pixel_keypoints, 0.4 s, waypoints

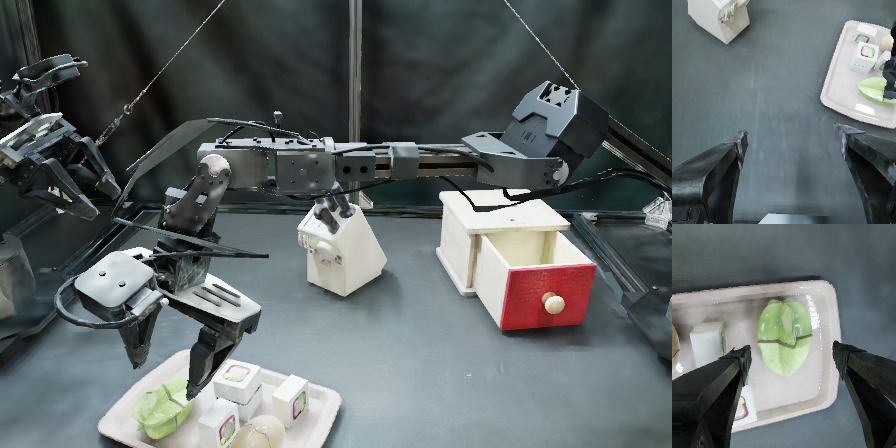R -169 150 545, -29 93 24, -87 -36 34, 59. L -285 -30 662, 76 59 27, 2 38 -92, 69. Camera 416, 0 -92 -40

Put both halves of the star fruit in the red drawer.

R359595516366783514303726518 L177369501252483500279446500
